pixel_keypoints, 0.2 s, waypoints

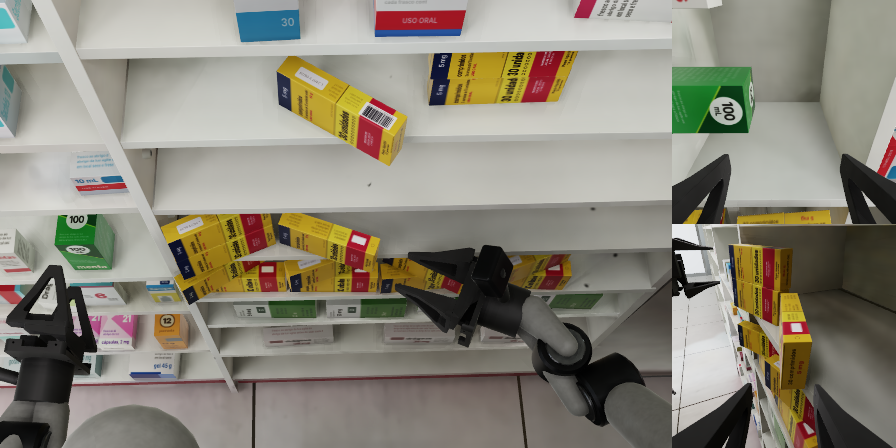R 87 58 973, -92 -32 22, 39 -84 37, 39. L -309 70 950, 6 -92 39, 0 -39 -92, 70. Camera 810, 0 -40 -92

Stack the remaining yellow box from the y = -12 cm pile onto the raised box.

R656598504548581503567511504 L210749500218573502240609498
